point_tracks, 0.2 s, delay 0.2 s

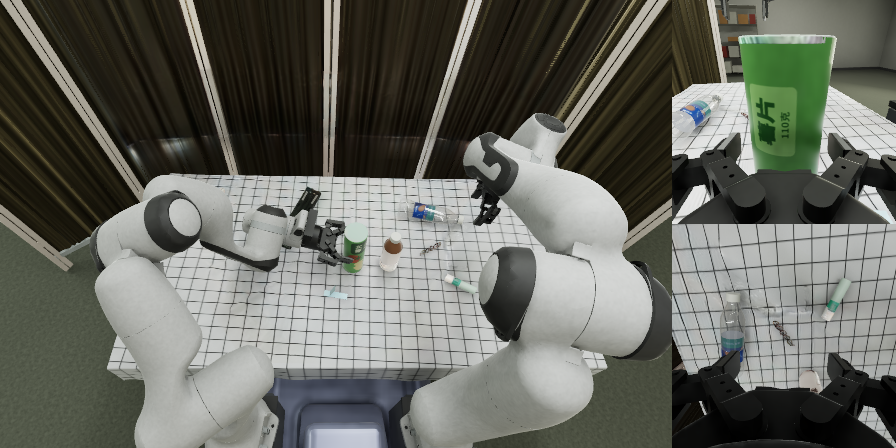R 391 -40 1062, -16 52 84, -13 83 -54, 85. L 52 70 1156, 96 25 8, -17 83 -54, 85. Camera 1114, 2 -55 -84
0: (498.5, 183.4, 0.961)
1: (474.9, 194.6, 1.090)
2: (477.4, 225.1, 1.033)
10: (314.7, 237.4, 1.146)
11: (350.5, 262.3, 1.128)
12: (355.4, 232.7, 1.185)

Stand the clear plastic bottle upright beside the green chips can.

0: (476.0, 183.1, 1.116)
1: (452.9, 191.2, 1.242)
2: (450.7, 215.8, 1.188)
10: (285.0, 228.5, 1.121)
11: (320.7, 254.9, 1.111)
12: (326.8, 225.2, 1.168)
